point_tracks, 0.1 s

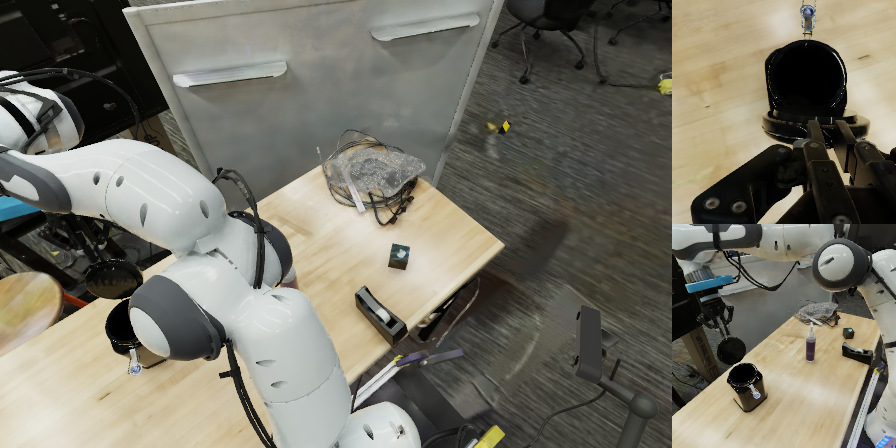R -484 64 744, 18 86 48, -94 29 -17, 12. Camera 946, 0 -54 -84
0: (65.5, 203.2, 0.687)
1: (105.4, 253.3, 0.747)
2: (88.7, 258.1, 0.742)

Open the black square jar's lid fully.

0: (58.8, 209.0, 0.688)
1: (95.8, 260.2, 0.745)
2: (85.2, 263.4, 0.741)
